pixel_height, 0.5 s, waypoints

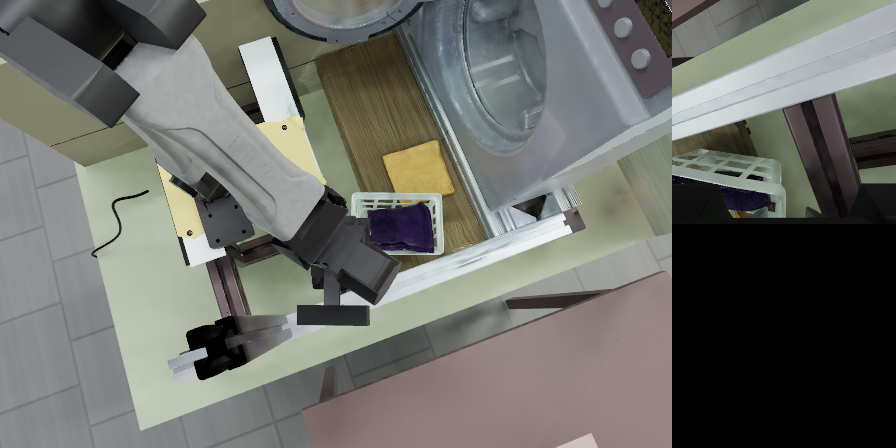R 23 660 126, 23 97 0, -97 23 1, 32. Camera 718, 0 98 20, 100 0 0

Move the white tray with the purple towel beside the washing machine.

R351232059499500499468
